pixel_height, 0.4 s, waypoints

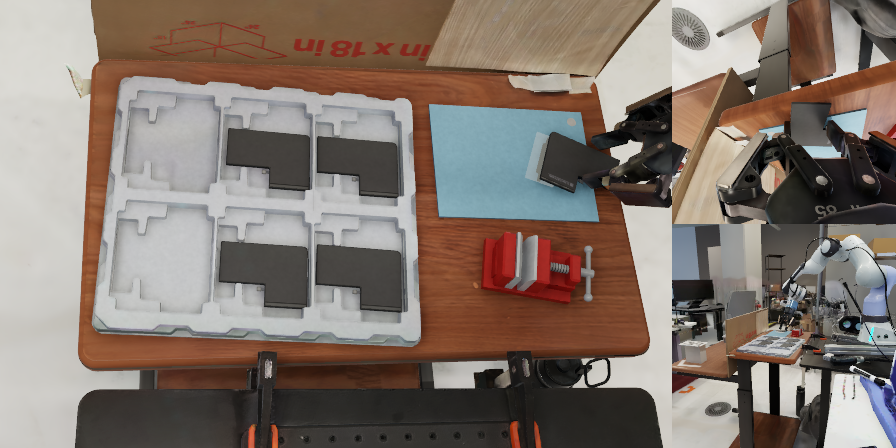R 445 831 464, -50 85 17, -30 1 -95, 50. Camera 851, 15 91 40, 99 -16 0

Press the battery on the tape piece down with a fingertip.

R604155037499501500507
